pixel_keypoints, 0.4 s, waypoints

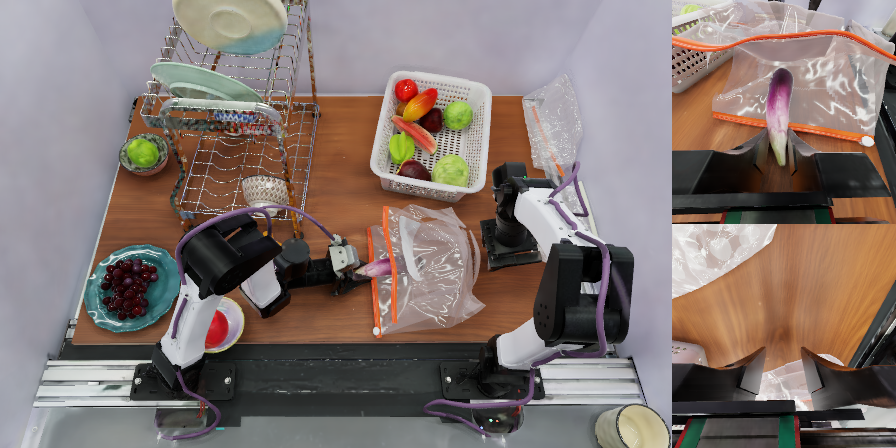R 339 69 988, 28 46 84, 4 87 -49, 56. L 66 106 1011, 96 -11 26, 22 87 -45, 26. Camera 954, 1 -49 -87

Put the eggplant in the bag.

R655521529658534521665576525 L477579497531573500529561489
